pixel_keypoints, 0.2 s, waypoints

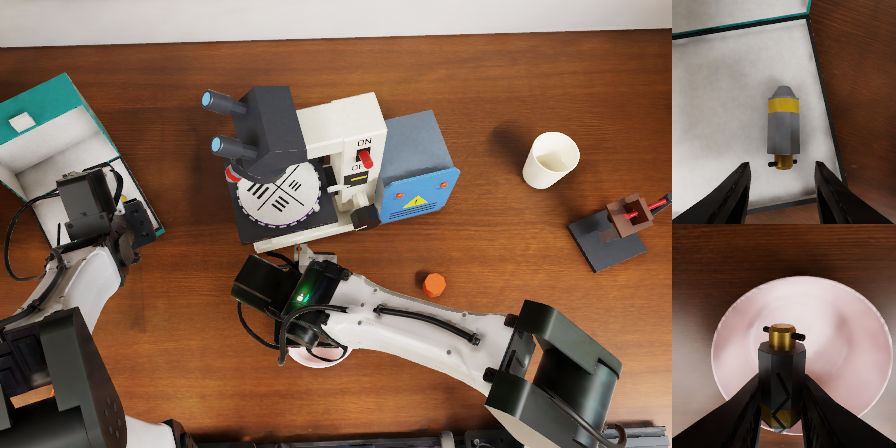R -36 151 820, -6 28 96, 100 4 6, 24. L -341 -3 889, -24 -18 95, 92 -37 16, 42. Camera 888, 1 -37 -93

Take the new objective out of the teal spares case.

R484650530472662527495662525 L277517511306486509271505511
